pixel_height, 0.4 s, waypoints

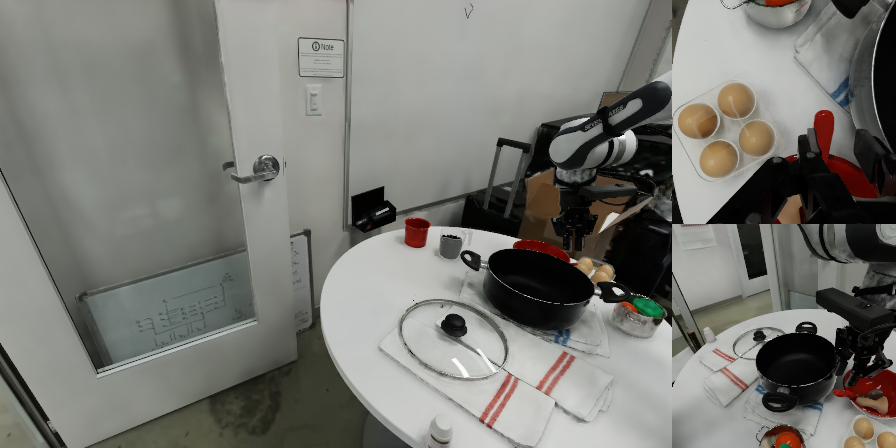R 667 468 779, 7 93 -35, -98 0 -20, 30. Camera 602, 0 46 89, 100 -1 0

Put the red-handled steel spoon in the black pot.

R569249125499503500501
